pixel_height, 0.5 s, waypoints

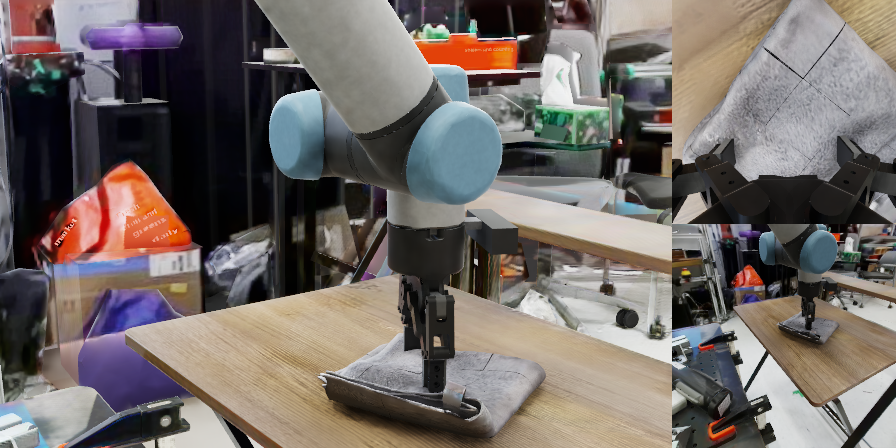R 88 343 847, 0 100 0, 12 0 -99, 85. Camera 362, 0 22 98, 100 0 0

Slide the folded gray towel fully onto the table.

R416360018500500500499
